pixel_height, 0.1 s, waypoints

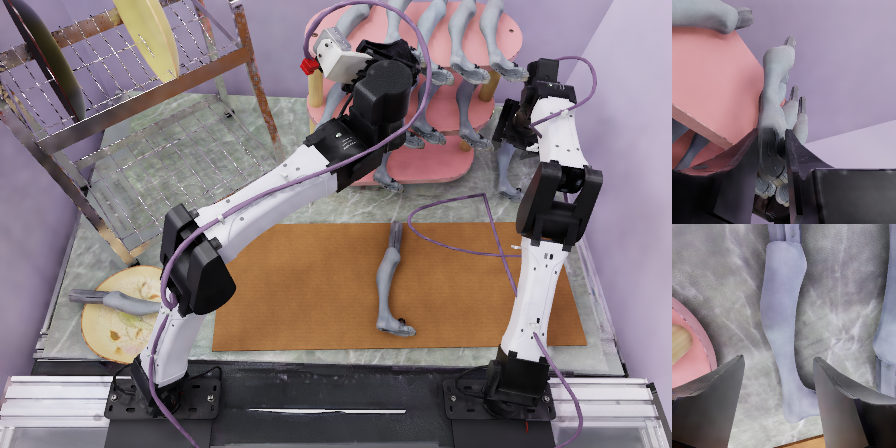R 431 875 737, 16 89 42, 93 2 -37, 57. L 109 522 640, -3 -4 100, 44 -90 -2, 22. Camera 944, 2 86 52, 100 -3 0

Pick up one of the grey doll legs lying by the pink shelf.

R512150068499502500499 L396049424501500499478
